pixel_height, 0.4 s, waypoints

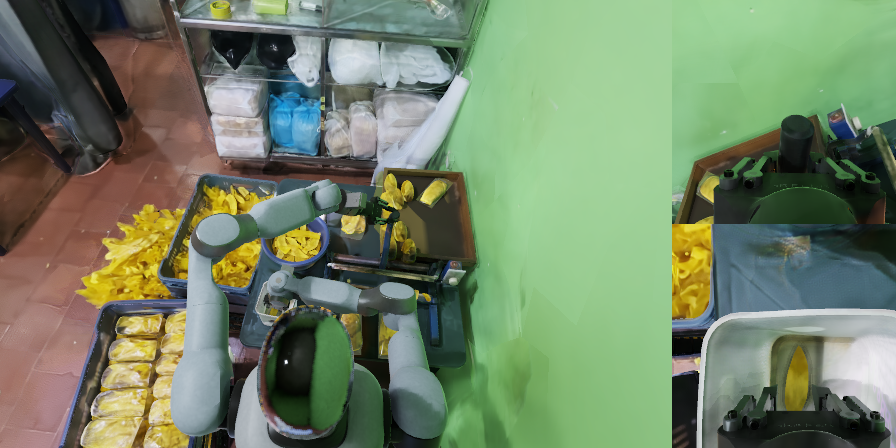R -198 1347 529, -22 97 13, 96 24 -17, 35. L 232 1026 731, 82 55 16, -13 45 -88, 29. Camera 1387, 2 83 56, 100 -3 0

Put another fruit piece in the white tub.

R275308054500500499501 L397217362500499500471
